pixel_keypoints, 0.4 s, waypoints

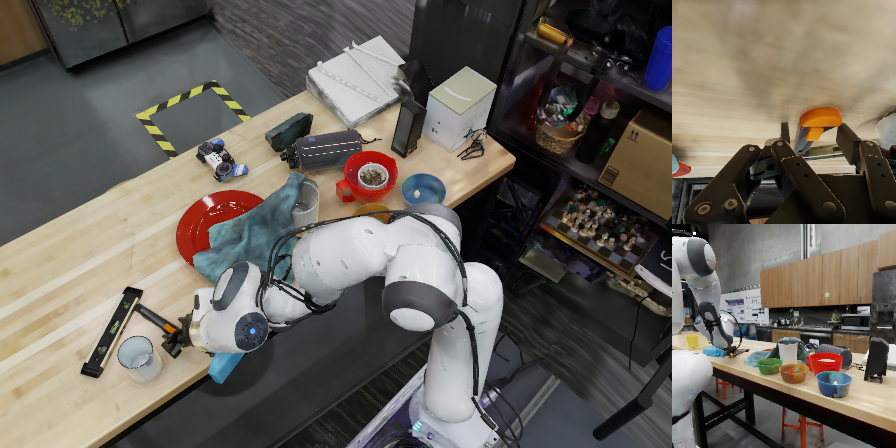R -365 240 1325, -62 13 77, -52 66 -54, 49. Camera 1246, 0 -57 -82

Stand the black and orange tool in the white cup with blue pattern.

R364661498344653490336668506
